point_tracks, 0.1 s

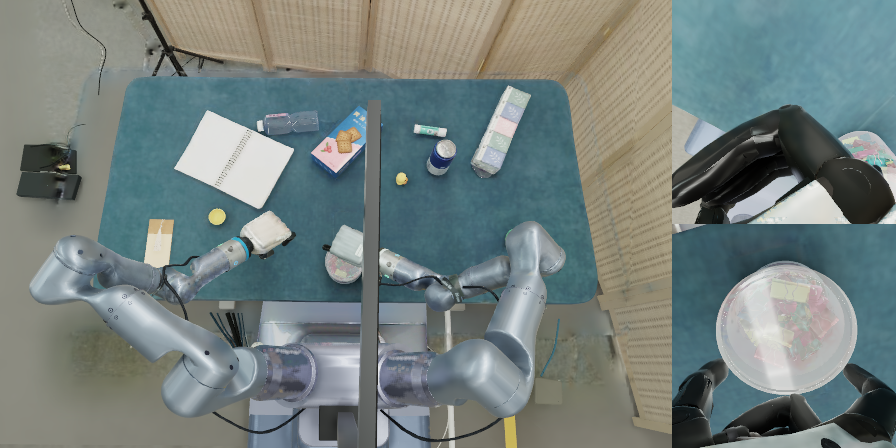R 30 74 1145, 3 20 98, -97 -22 7, 90, tips -9 82 129, -23 159 130, -26 79 87, -42 75 79, -59 69 77. L -146 59 1107, 10 42 90, 83 -54 16, 27, tips 2 91 117, 21 118 144, 30 69 105, 44 68 91, 58 62 77. Camera 1207, 0 -29 -96
0: (347.3, 245.7, 1.028)
1: (368.1, 257.5, 1.141)
2: (326.8, 247.8, 1.149)
3: (-0.009, 0.082, 0.129)
4: (-0.023, 0.159, 0.130)
5: (-0.026, 0.079, 0.087)
6: (-0.042, 0.075, 0.079)
7: (-0.059, 0.069, 0.077)
10: (266.4, 227.7, 0.999)
11: (285.9, 242.5, 1.111)
12: (270.2, 252.7, 1.104)
13: (0.002, 0.091, 0.117)
14: (0.021, 0.118, 0.144)
15: (0.030, 0.069, 0.105)
16: (0.044, 0.068, 0.091)
17: (0.058, 0.062, 0.077)

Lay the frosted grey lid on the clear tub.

0: (347.2, 246.4, 1.036)
1: (364.9, 257.2, 1.150)
2: (329.9, 249.1, 1.157)
3: (-0.009, 0.081, 0.129)
4: (-0.023, 0.160, 0.129)
10: (266.6, 227.7, 1.000)
11: (286.8, 242.0, 1.112)
12: (269.3, 253.3, 1.103)
13: (0.002, 0.092, 0.117)
